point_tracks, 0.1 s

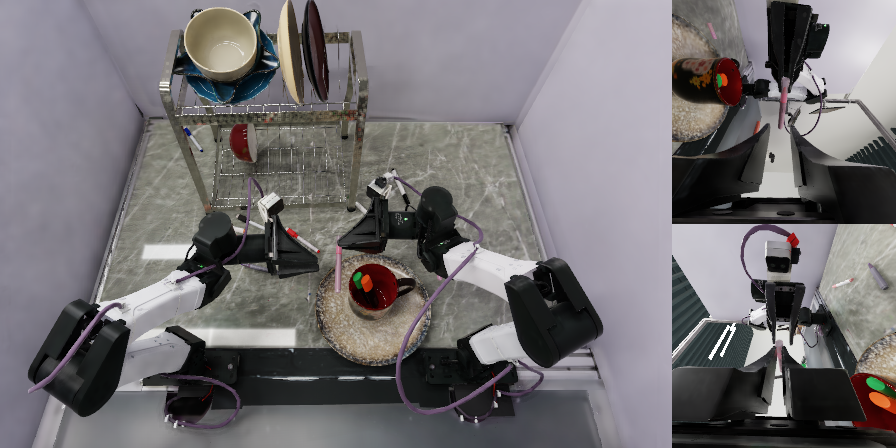R 15 30 809, -100 -3 1, 0 45 89, 10. L -48 70 792, 99 -7 8, 3 -52 -85, 34. Camera 956, 2 -51 -86
0: (404.4, 240.8, 0.808)
1: (343.9, 235.9, 0.796)
2: (343.6, 242.3, 0.823)
10: (248.8, 264.8, 0.783)
11: (311.1, 253.6, 0.769)
12: (311.7, 265.9, 0.815)

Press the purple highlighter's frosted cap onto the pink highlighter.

0: (413.8, 253.0, 0.781)
1: (351.5, 243.7, 0.792)
2: (352.8, 244.0, 0.812)
10: (228.0, 272.1, 0.793)
11: (289.7, 255.4, 0.816)
12: (287.1, 272.6, 0.852)
